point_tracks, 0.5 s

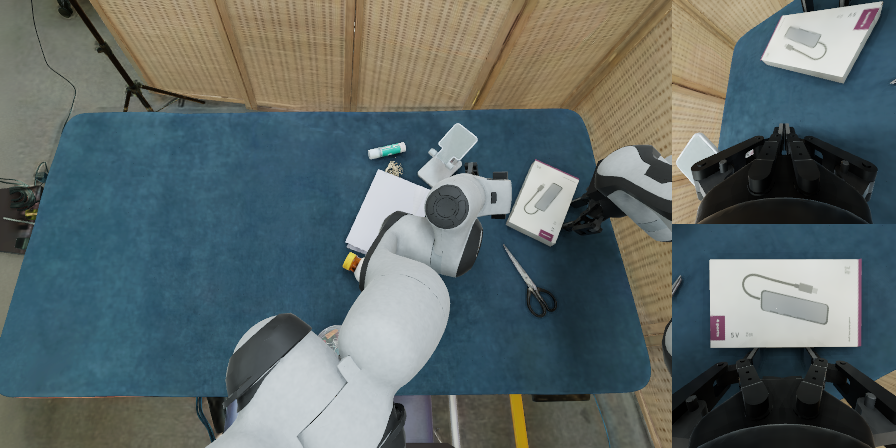R 564 -21 920, -21 25 94, 49 -81 32, 60. L 326 -85 907, 45 -18 87, 4 98 18, 1. Camera 868, 0 -36 -93
0: (618.0, 199.6, 0.806)
1: (567.5, 228.7, 0.907)
2: (577.4, 201.9, 0.933)
10: (466.6, 193.5, 0.802)
11: (474.5, 192.4, 0.909)
12: (474.7, 183.4, 0.905)

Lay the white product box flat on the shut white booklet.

0: (595.5, 184.8, 0.820)
1: (551.2, 218.5, 0.918)
2: (554.2, 189.6, 0.946)
10: (466.6, 193.5, 0.803)
11: (474.5, 192.2, 0.909)
12: (474.7, 183.7, 0.906)
